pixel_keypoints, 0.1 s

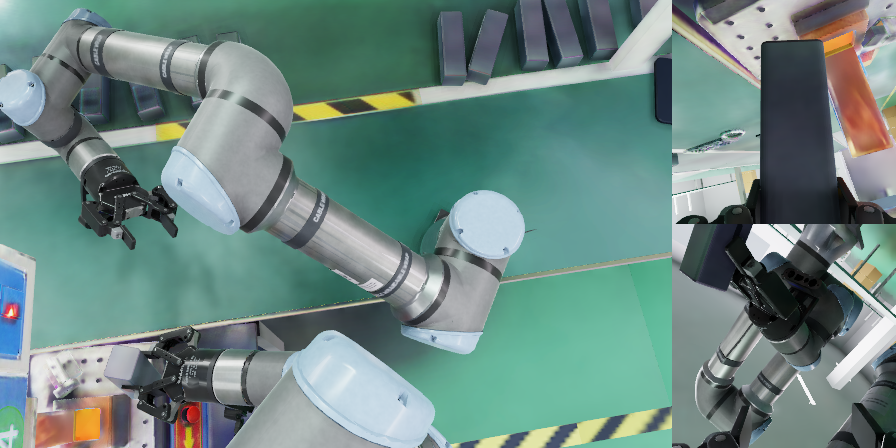R -288 22 858, 65 64 -41, 67 -25 70, 71. L -309 228 839, -92 6 39, -15 85 -51, 50. Camera 1045, 0 -28 -96

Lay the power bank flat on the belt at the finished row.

R282451500294531502343511498 L397665475327640488340618469
